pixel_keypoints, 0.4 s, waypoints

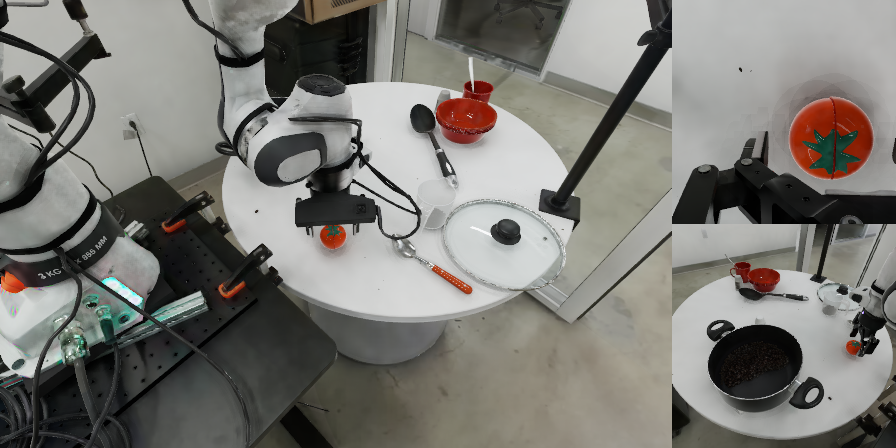R -6 21 739, 4 64 77, -100 5 1, 88. Camera 602, -4 -66 -75

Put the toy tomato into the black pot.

R496461513523518509474521510
